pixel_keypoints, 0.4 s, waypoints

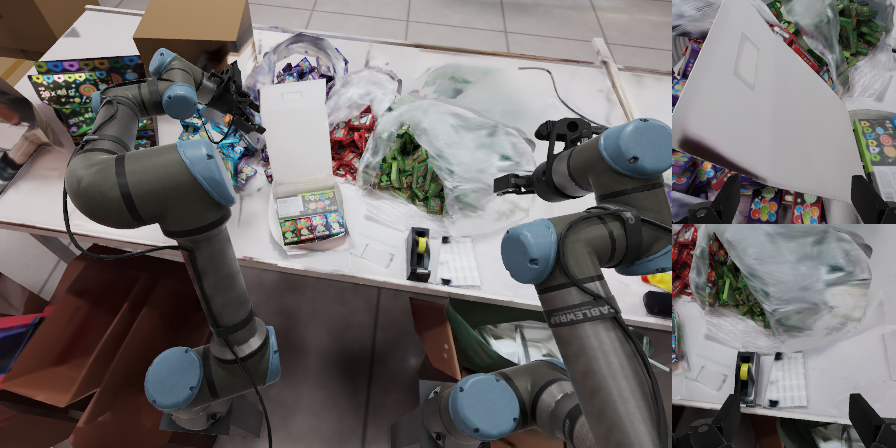R 375 -64 780, 0 8 100, 100 6 0, 87. L -218 -306 1143, 69 27 68, 19 83 -53, 87. Camera 1026, 3 -54 -84

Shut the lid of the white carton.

R691432556636450543684453551 L400331442440378449436334443
